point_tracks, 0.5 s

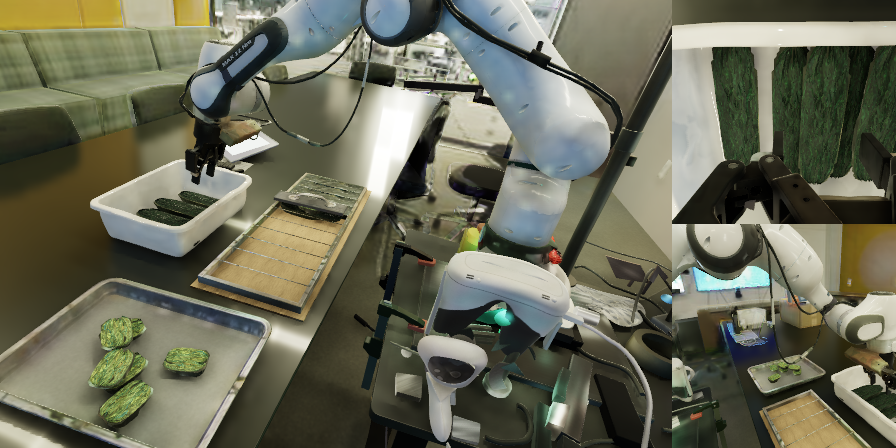R -357 -127 1009, -31 79 52, -32 43 -84, 59. Camera 586, 12 -86 -50
0: (209.0, 135.8, 0.946)
1: (211.8, 172.1, 1.042)
2: (193.7, 181.6, 0.975)

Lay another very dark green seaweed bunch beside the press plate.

0: (196.1, 148.6, 0.958)
1: (200.7, 183.2, 1.055)
2: (182.5, 193.6, 0.990)
